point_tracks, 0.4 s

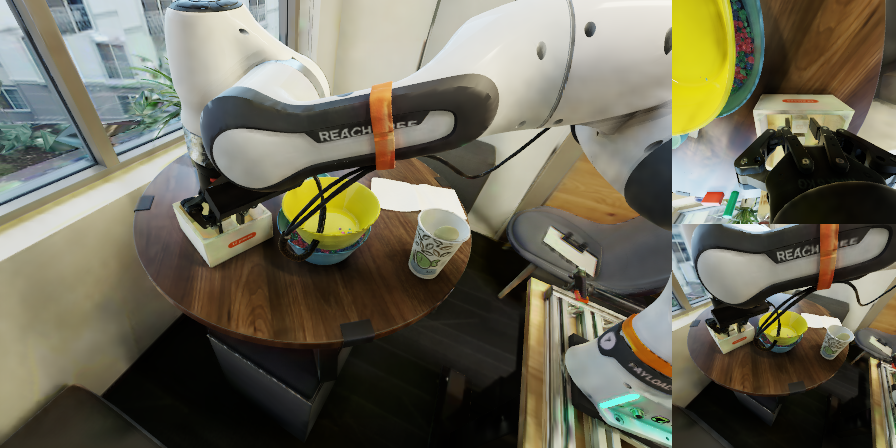R -201 2 528, -21 64 74, -72 41 -56, 39. Camera 413, 10 -74 -66
0: (224.4, 176.8, 0.439)
1: (244.1, 218.9, 0.545)
2: (214.7, 231.8, 0.512)

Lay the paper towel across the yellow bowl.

0: (222.8, 166.7, 0.428)
1: (243.2, 211.6, 0.534)
2: (212.6, 224.5, 0.500)
